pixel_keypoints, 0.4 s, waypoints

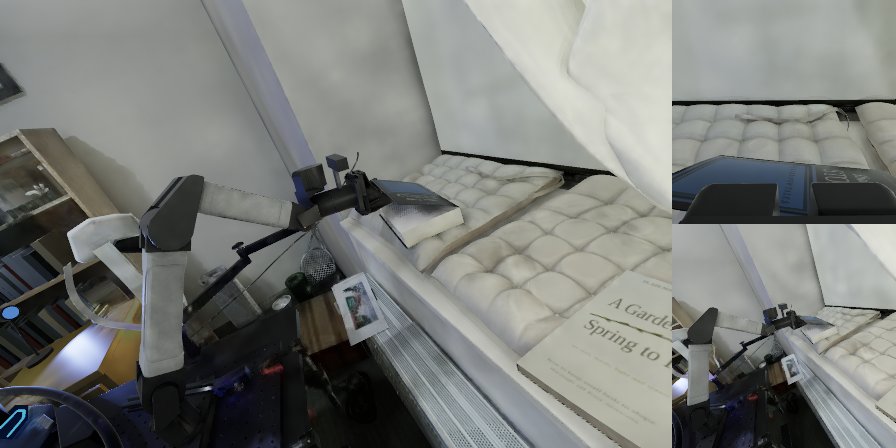R 134 -58 737, 93 -32 17, 27 30 -91, 0. Camera 457, -39 -82 -42

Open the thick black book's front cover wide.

R524444452566417463570418463
